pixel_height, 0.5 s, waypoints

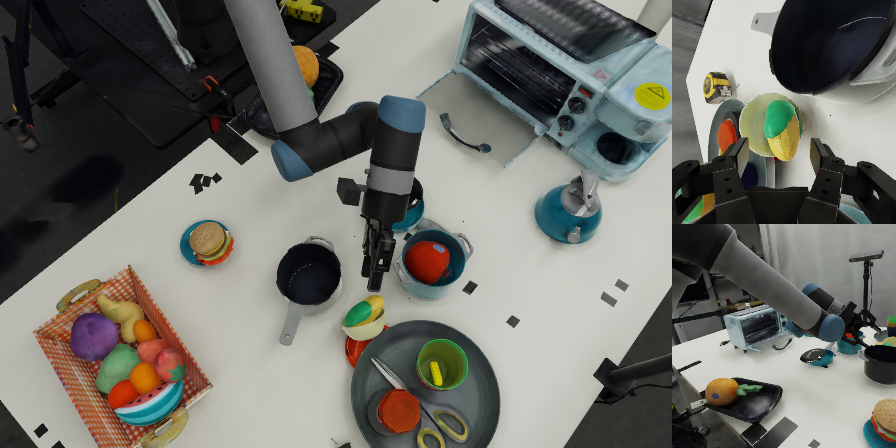R 60 873 346, -16 67 -73, -12 72 69, 55. Camera 971, 0 89 46, 100 0 0

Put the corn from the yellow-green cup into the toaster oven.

R364306057500487500501
